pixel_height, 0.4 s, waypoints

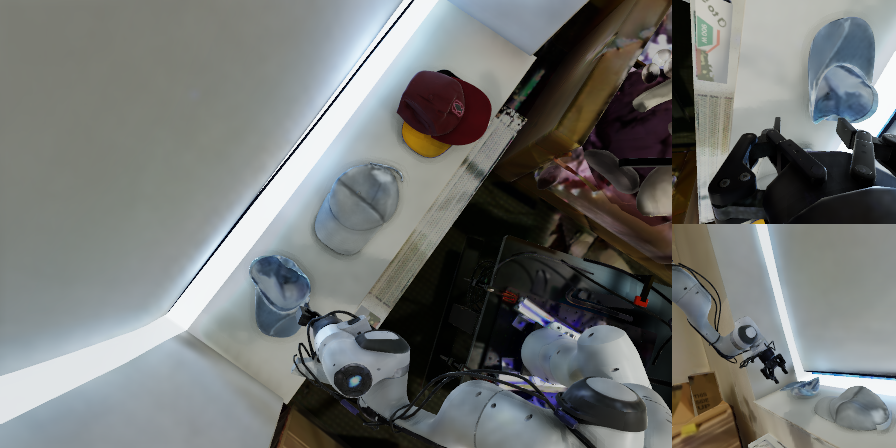R -47 1208 -135, -21 94 26, -89 -29 34, 71. Camera 1347, 0 100 8, 100 0 0

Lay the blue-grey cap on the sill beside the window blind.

R337320165498502499516
